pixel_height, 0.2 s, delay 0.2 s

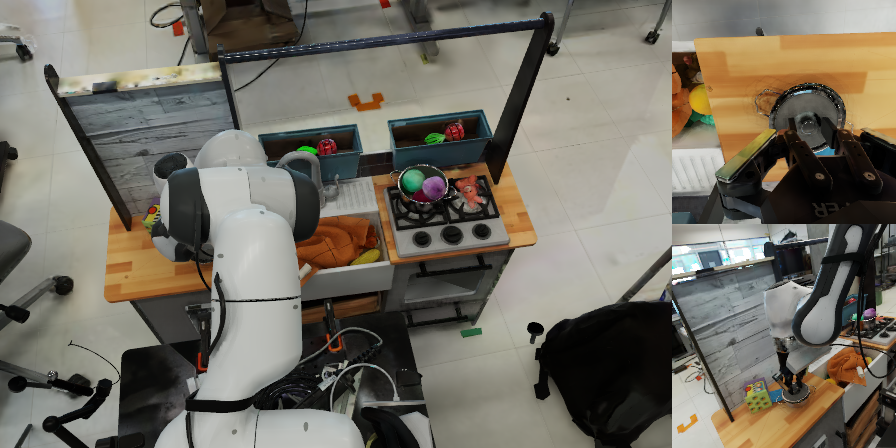R -335 1219 722, -1 100 6, -99 0 -13, 38. Camera 1271, 0 84 54, 100 0 0

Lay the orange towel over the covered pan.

R202238081500499501501
